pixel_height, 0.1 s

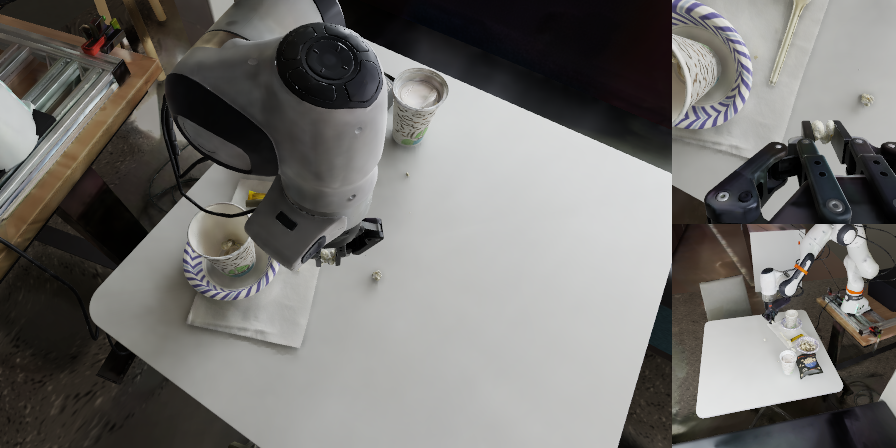R -7 542 228, -1 100 3, 100 1 8, 22. Camera 653, 1 89 46, 100 -1 0

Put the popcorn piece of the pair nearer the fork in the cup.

R277236147497486499501
